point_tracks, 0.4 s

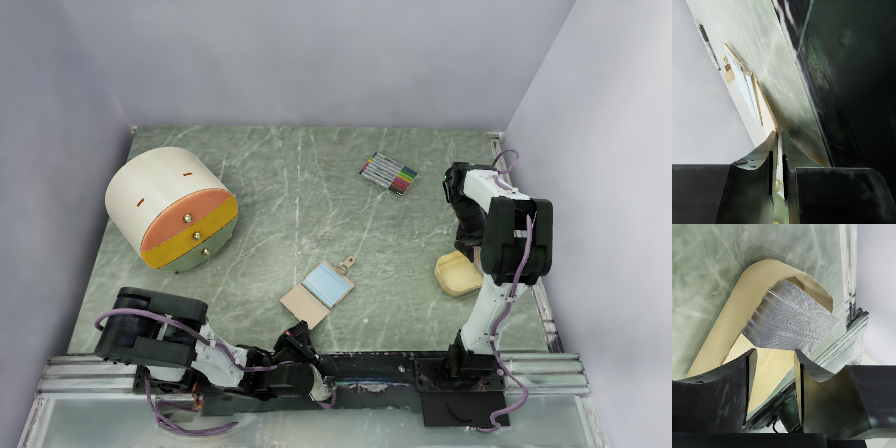R 360 81 1012, 49 60 63, 78 3 -63, 36. L -74 242 945, 52 -28 81, -39 77 51, 4. Camera 948, 4 -52 -85
0: (466.7, 228.0, 0.936)
1: (469.6, 255.6, 1.030)
2: (492.1, 257.4, 0.995)
10: (271.0, 355.6, 0.848)
11: (302.7, 331.1, 0.951)
12: (306.2, 324.6, 0.939)

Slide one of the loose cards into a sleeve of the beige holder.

0: (464.3, 228.6, 0.939)
1: (467.3, 256.4, 1.032)
2: (489.8, 258.1, 0.996)
10: (270.9, 355.7, 0.849)
11: (302.8, 331.2, 0.951)
12: (305.8, 325.8, 0.941)
